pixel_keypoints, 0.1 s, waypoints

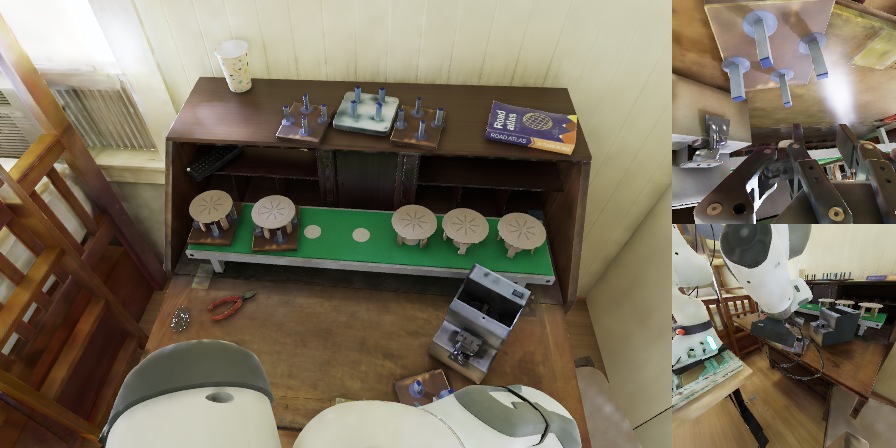R 168 333 805, -29 -12 95, -95 14 -28, 35. Camera 947, -4 -63 -77

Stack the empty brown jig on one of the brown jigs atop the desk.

R631842501606779502578800500
